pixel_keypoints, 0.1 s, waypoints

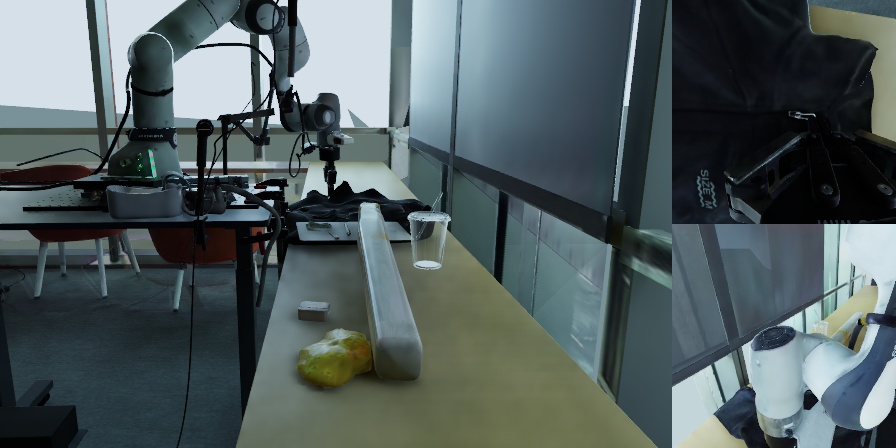R -19 -117 1984, 3 98 22, -17 -21 96, 6. Camera 365, 0 -98 -22

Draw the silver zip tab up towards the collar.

R494405505494454507494453502
